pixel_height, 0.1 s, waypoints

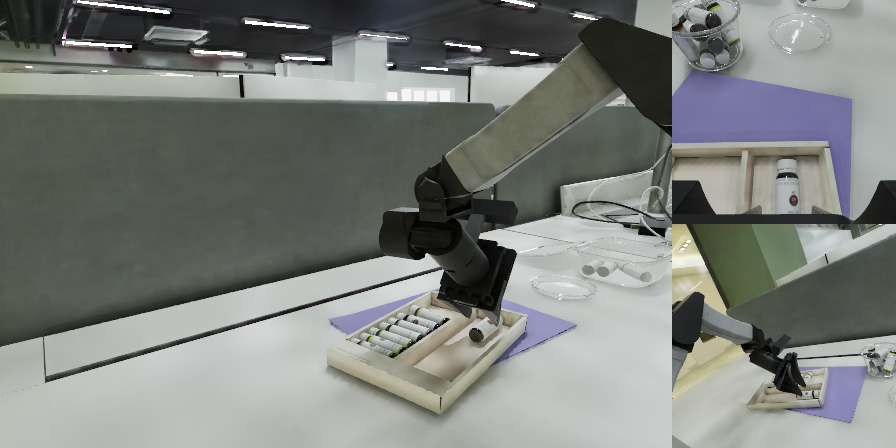R 219 289 632, 55 62 56, 72 -2 -69, 43. Camera 330, -1 21 98, 100 3 0

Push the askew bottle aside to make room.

R485325023500500499501
